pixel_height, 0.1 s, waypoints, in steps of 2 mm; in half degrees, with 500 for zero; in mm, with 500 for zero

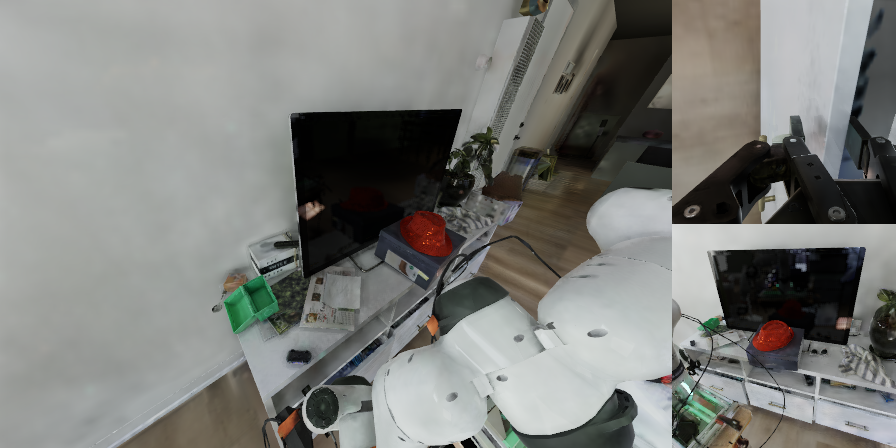R -34 897 262, -7 96 27, -62 -26 74, 35. Camera 1157, 2 53 85, 100 -4 0

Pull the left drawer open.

R319414130498499497499
